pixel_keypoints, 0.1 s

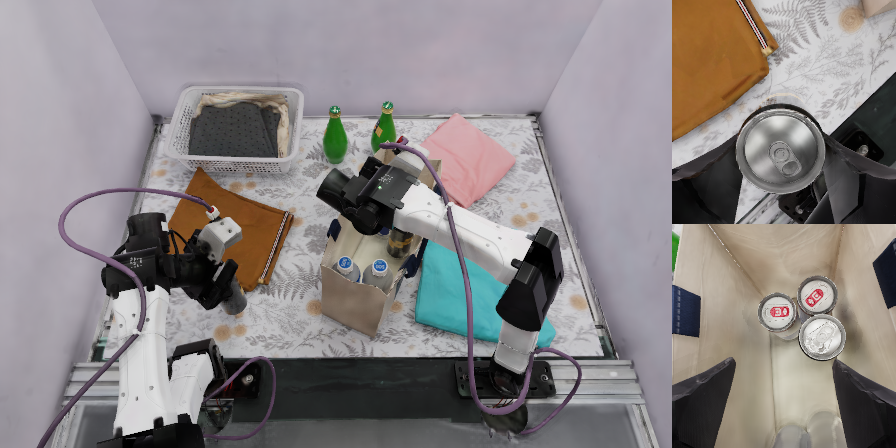R 108 -48 889, 36 -35 86, 85 50 -16, 74. L -226 112 857, 46 3 89, 72 58 -39, 57. Camera 971, -1 -52 -86

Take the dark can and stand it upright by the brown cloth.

R542522541542477540585507525 L342601525395601531384584512
